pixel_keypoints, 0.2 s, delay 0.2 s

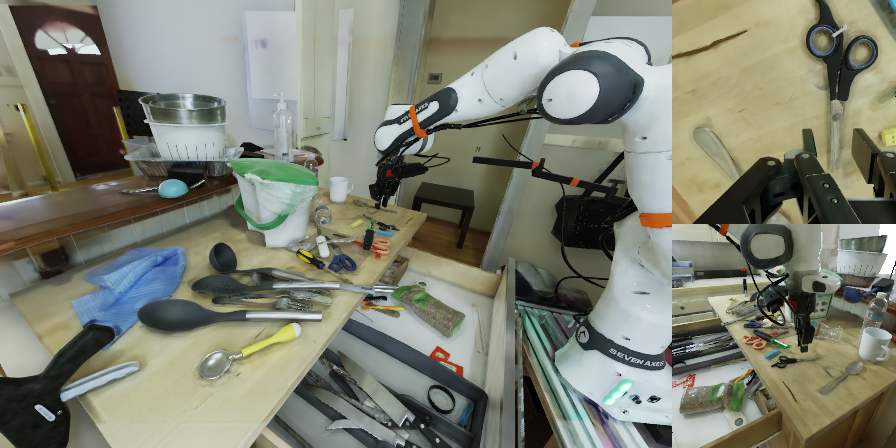R 167 -70 993, -9 85 53, -81 25 -53, 34. Camera 440, 5 -89 -44

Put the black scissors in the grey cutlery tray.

R547428500546471497536476496
